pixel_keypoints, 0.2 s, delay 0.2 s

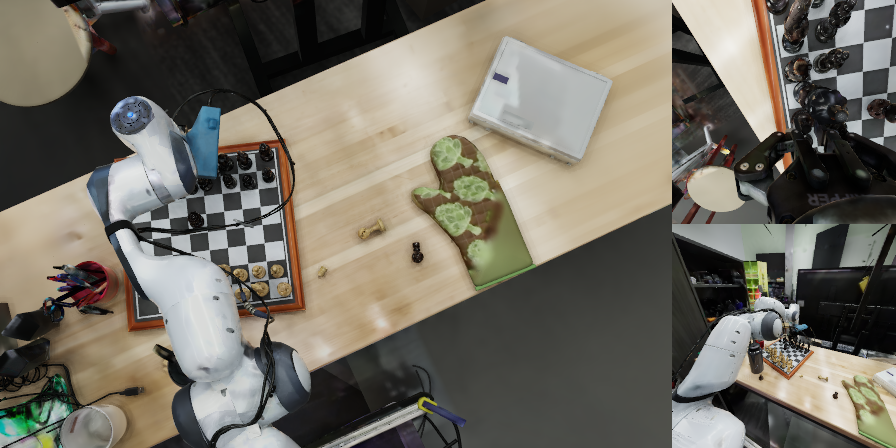R -314 -122 1385, 5 15 99, -5 99 -15, 26. Camera 1413, 0 -14 -99

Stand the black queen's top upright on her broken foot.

R330383463
